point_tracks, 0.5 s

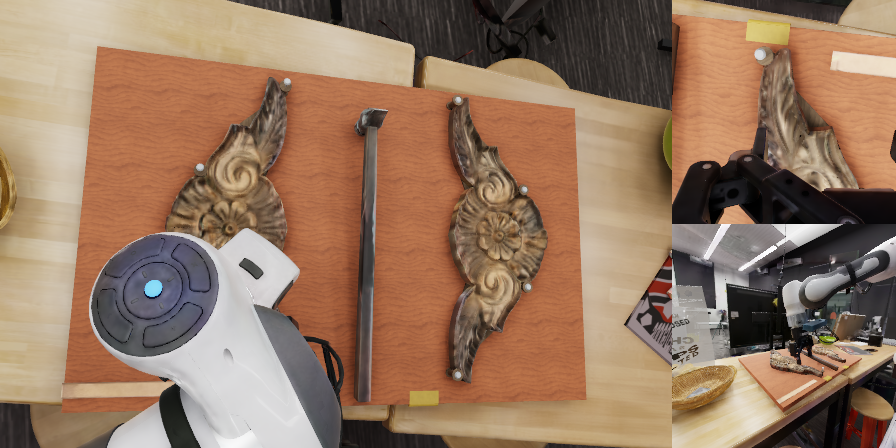R -119 143 597, -6 31 95, -99 8 -9, 89. Camera 732, 24 -13 -96
0: (218.6, 334.5, 0.483)
1: (281.2, 340.9, 0.602)
2: (187.7, 350.0, 0.592)

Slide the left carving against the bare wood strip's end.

0: (244.6, 318.3, 0.493)
1: (296.2, 322.5, 0.616)
2: (208.6, 357.7, 0.592)
